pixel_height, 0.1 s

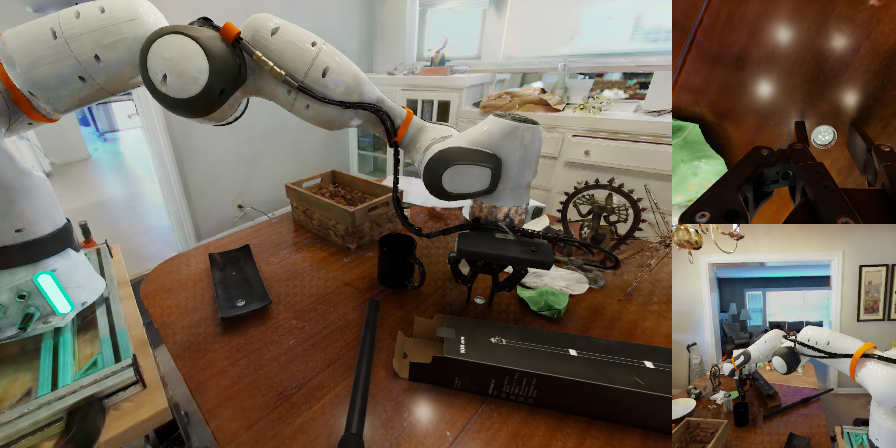R 259 442 515, -1 100 0, -94 -1 35, 35. Camera 454, -3 46 89, 100 6 0

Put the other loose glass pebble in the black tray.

R479297012500500499499
